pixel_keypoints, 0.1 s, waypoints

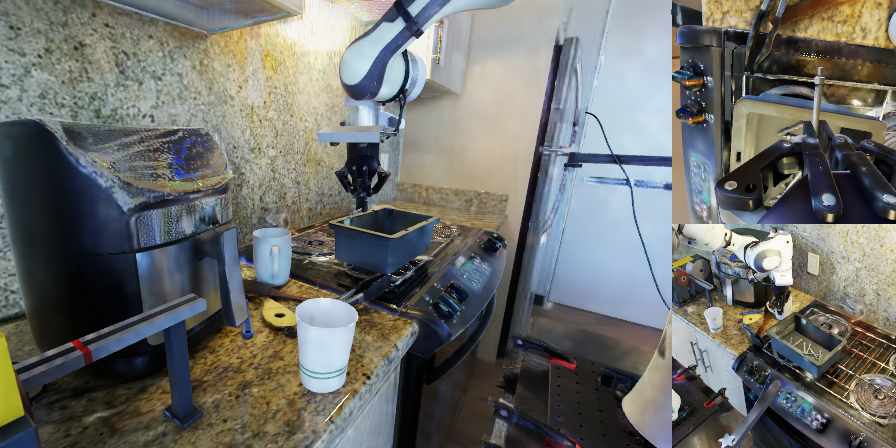R 60 -41 764, 0 97 25, -87 -12 47, 6. Camera 319, 3 -97 -25

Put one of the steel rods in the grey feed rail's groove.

R518390366520480374511478370
